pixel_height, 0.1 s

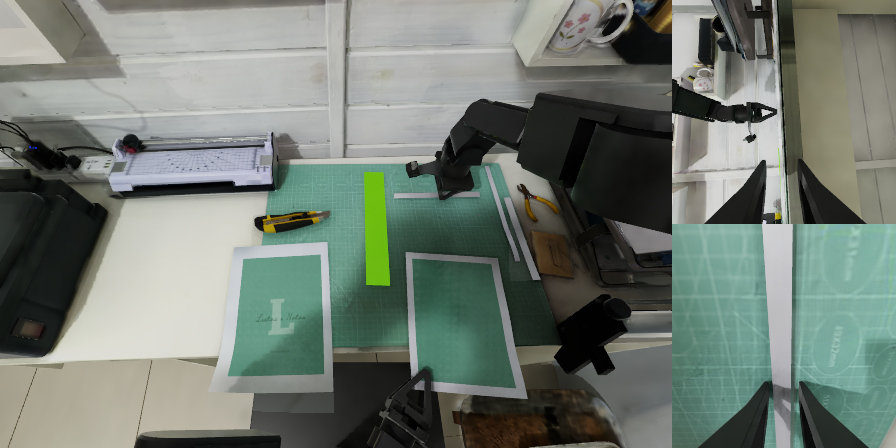R 255 599 423, 2 100 0, -1 0 100, 24. L 153 608 21, 55 5 84, -3 100 -4, 26. Base. Camera 614, 0 87 49, 100 1 0

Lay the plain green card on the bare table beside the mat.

R442192015500500500499 L422378006500500500498 B500500500
